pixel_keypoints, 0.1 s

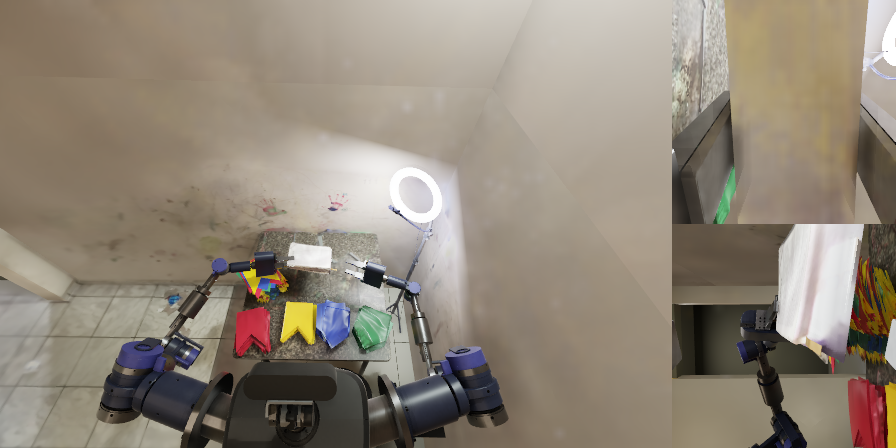R 58 200 1278, -94 -28 22, 0 63 78, 85. L -214 178 1306, 95 -7 29, 16 -68 -72, 40. Camera 1356, 2 -63 -78

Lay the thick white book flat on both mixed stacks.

R537576500513556504512571496 L431561500457554509457558487
